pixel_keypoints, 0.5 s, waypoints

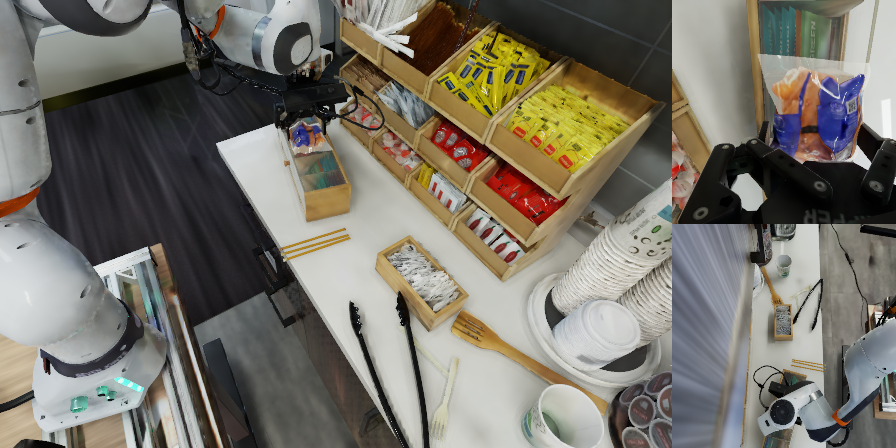R -75 -224 955, 0 63 77, -96 21 -17, 88. Camera 708, 0 -63 -78

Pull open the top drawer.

R464281458488344463445354462
